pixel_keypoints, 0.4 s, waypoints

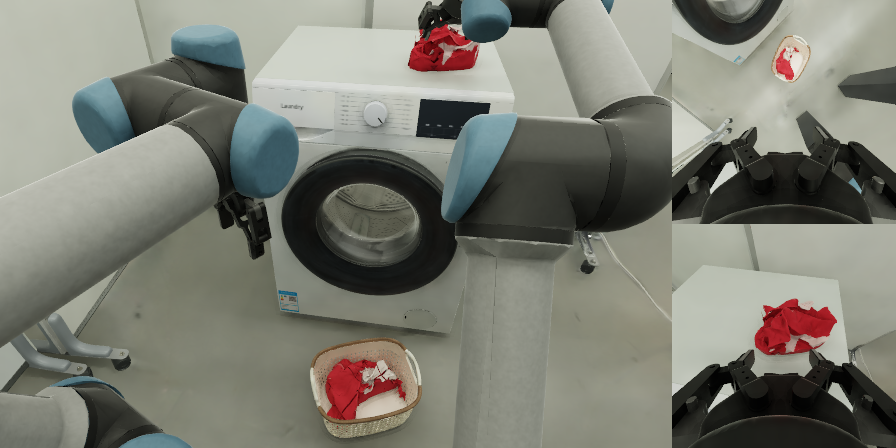R 250 -427 936, -2 15 99, 100 -2 2, 85. L -148 21 649, -1 78 63, 64 49 -59, 85. Camera 1218, 0 -77 -64

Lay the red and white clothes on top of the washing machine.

R632144463588200467639200467
